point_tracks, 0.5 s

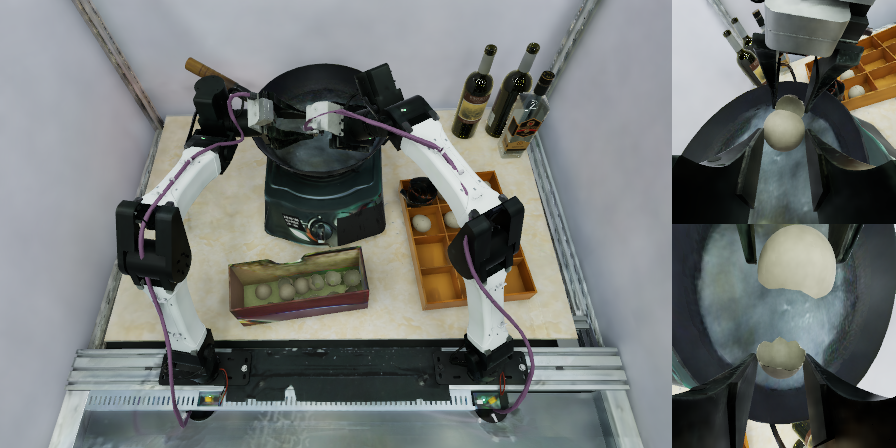R 21 -204 920, -59 -5 81, 1 -100 -6, 42. L -62 -212 875, 100 -5 -1, 5 100 -7, 40. Camera 959, -4 -48 -88
0: (381.3, 125.9, 0.823)
1: (345.2, 147.1, 0.922)
2: (345.4, 119.5, 0.918)
10: (251.4, 128.4, 0.876)
11: (307.9, 139.1, 0.873)
12: (306.5, 111.6, 0.877)

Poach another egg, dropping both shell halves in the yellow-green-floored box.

0: (377.0, 154.4, 0.755)
1: (341.4, 169.4, 0.859)
2: (347.7, 144.5, 0.860)
10: (230.8, 159.8, 0.809)
11: (292.3, 168.8, 0.817)
12: (290.8, 144.9, 0.821)
